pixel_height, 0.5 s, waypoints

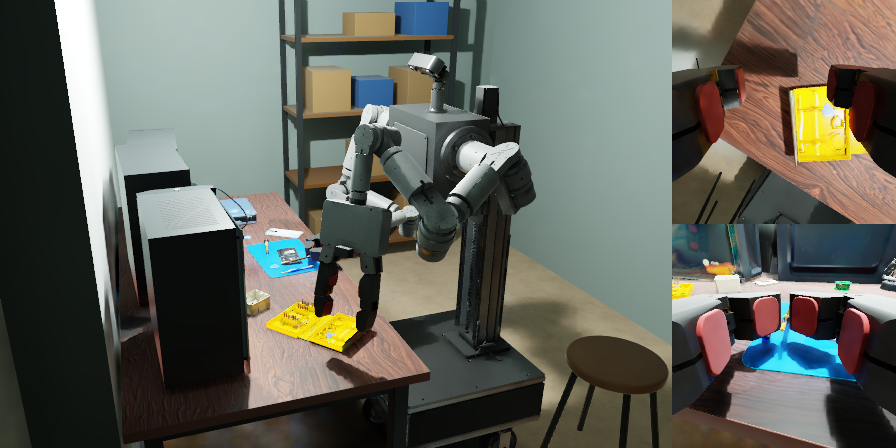R -95 807 1905, -84 15 -53, -53 1 85, 2. L 19 739 1345, -12 97 -20, -76 4 64, 106. Camera 852, 0 34 94, 100 0 0

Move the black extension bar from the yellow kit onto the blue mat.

R308257037500500500529 L344318113500500500500
